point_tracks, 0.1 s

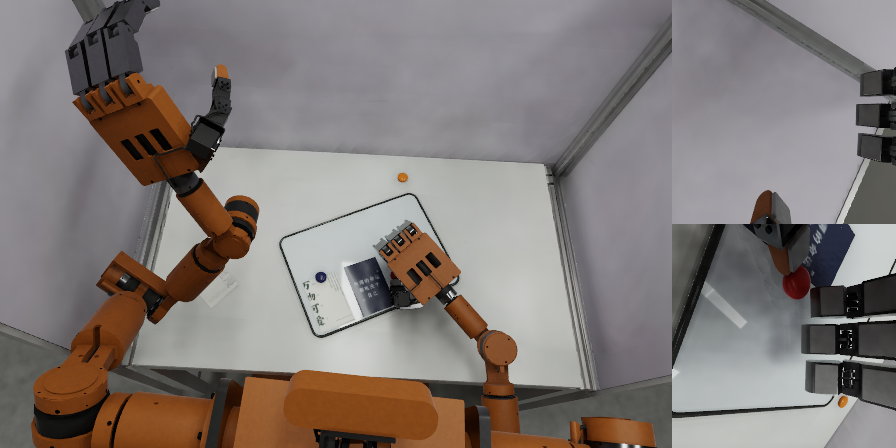R 153 126 1237, 5 35 93, -21 92 -34, 28, tips -133 -55 129, -132 -92 124, -104 -116 123, -83 -142 112. L -224 -250 748, 32 -63 71, -89 -46 -1, 100, tips -132 47 138, -192 158 118, -169 189 118, -140 213 106. Camera 1214, 2 -42 -91
0: (398.4, 259.6, 1.125)
1: (396.8, 264.0, 1.245)
2: (393.7, 281.8, 1.229)
3: (-0.133, -0.055, 0.129)
4: (-0.132, -0.092, 0.124)
5: (-0.104, -0.116, 0.123)
6: (-0.083, -0.142, 0.112)
10: (146.1, 97.8, 0.663)
11: (158.2, 46.0, 0.748)
12: (226.6, 81.6, 0.749)
13: (-0.132, 0.047, 0.138)
14: (-0.192, 0.158, 0.118)
15: (-0.169, 0.189, 0.118)
16: (-0.140, 0.213, 0.106)

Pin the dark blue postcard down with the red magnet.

0: (392.9, 258.1, 1.127)
1: (391.6, 262.7, 1.247)
2: (388.7, 280.1, 1.231)
5: (-0.104, -0.116, 0.124)
10: (146.0, 97.9, 0.663)
11: (158.3, 46.2, 0.748)
12: (226.2, 81.5, 0.748)
14: (-0.192, 0.158, 0.117)
16: (-0.139, 0.212, 0.107)
